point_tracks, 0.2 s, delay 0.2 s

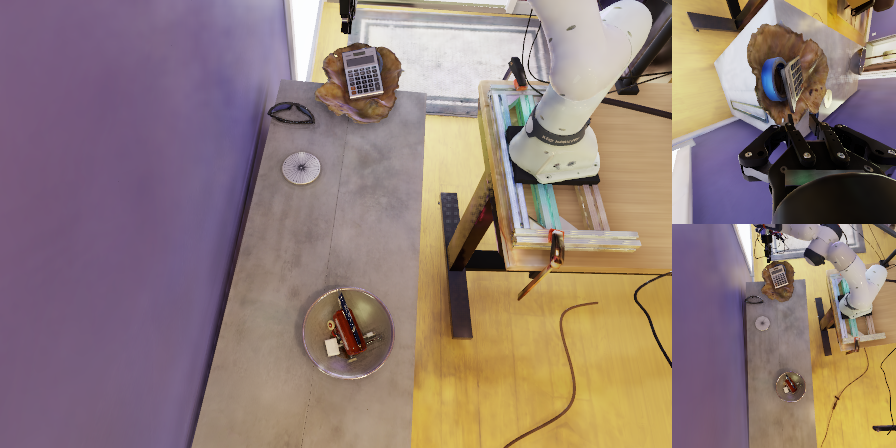R 30 -564 1350, -7 95 31, -20 29 -94, 33. Camera 1058, 1 -46 -89
0: (349.9, -16.5, 1.313)
1: (348.1, 30.3, 1.375)
2: (344.7, 28.4, 1.325)

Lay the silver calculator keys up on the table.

0: (349.8, -17.7, 1.316)
1: (348.5, 29.0, 1.379)
2: (345.2, 27.4, 1.330)
